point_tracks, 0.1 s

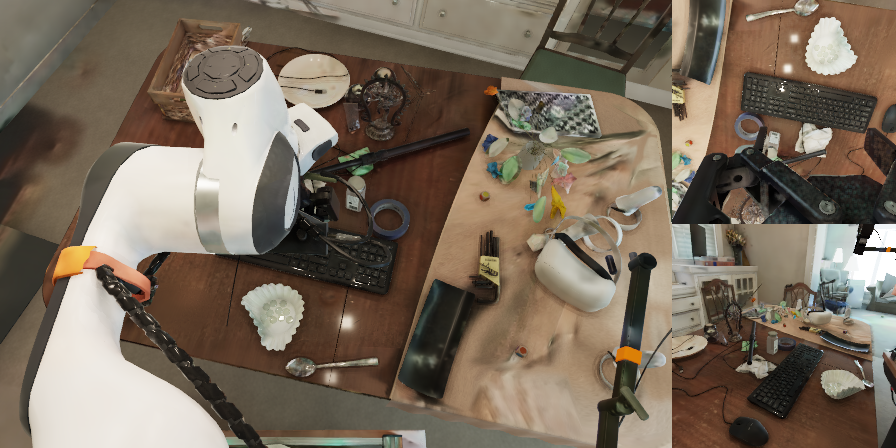R -67 -1 695, 8 38 92, -99 -4 10, 88. Camera 1071, 0 -45 -89
0: (276.5, 188.1, 0.584)
1: (327.1, 224.8, 0.690)
2: (257.5, 222.1, 0.701)

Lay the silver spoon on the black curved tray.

0: (282.2, 191.4, 0.602)
1: (330.2, 229.5, 0.706)
2: (262.7, 223.0, 0.718)
